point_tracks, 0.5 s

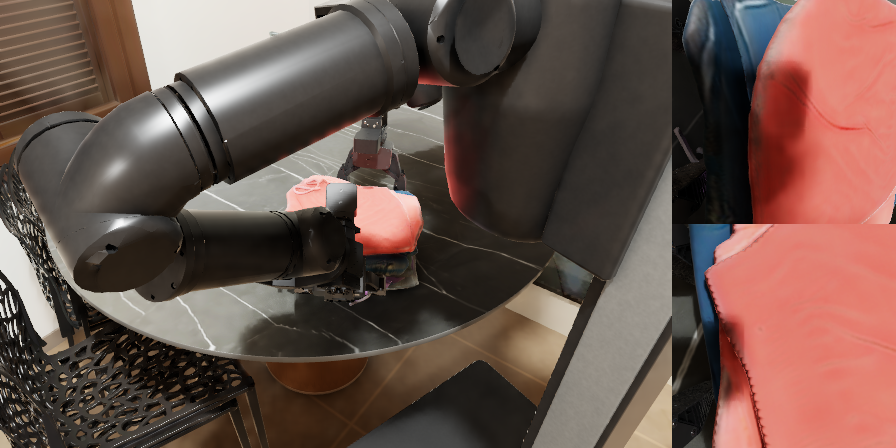R 74 -26 1116, -3 89 45, -98 -12 17, 92. L 9 122 891, 3 30 95, 100 3 -4, 92. Camera 655, 0 -80 -60
0: (372.7, 161.6, 1.062)
1: (394.1, 215.4, 1.106)
2: (344.6, 209.4, 1.126)
10: (339.6, 279.3, 0.776)
11: (372.3, 293.2, 0.889)
12: (309.6, 291.2, 0.893)

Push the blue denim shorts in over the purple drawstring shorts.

0: (372.0, 160.8, 1.061)
1: (393.2, 214.5, 1.107)
2: (343.7, 208.4, 1.125)
10: (339.9, 275.9, 0.778)
11: (372.4, 288.4, 0.892)
12: (309.9, 286.7, 0.896)
